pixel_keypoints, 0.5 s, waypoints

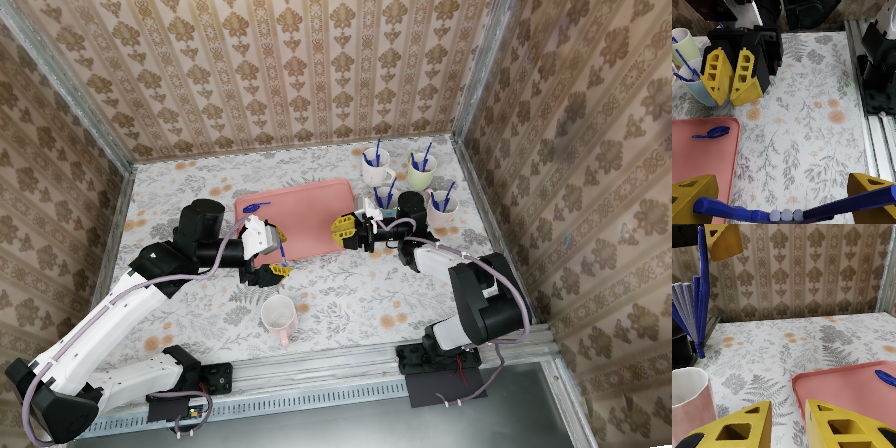R -1 19 873, -100 5 4, -2 -83 55, 15. L -108 64 767, 85 7 52, 21 86 -46, 64. Camera 961, -2 -54 -84

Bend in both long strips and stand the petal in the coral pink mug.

R558511491507522493508499497 L382597509441620524433570522
